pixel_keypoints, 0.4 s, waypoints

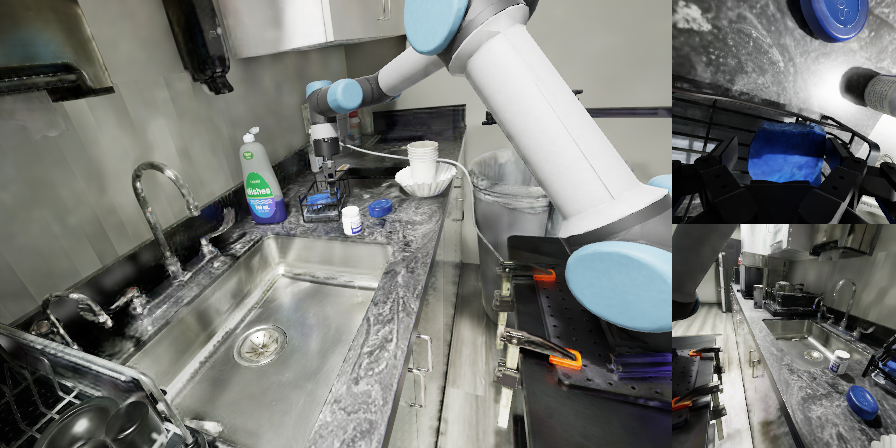R -12 -94 969, 11 96 24, 6 23 -97, 78. Camera 574, -15 -88 -46

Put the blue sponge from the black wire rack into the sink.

R491392500496453469497454533
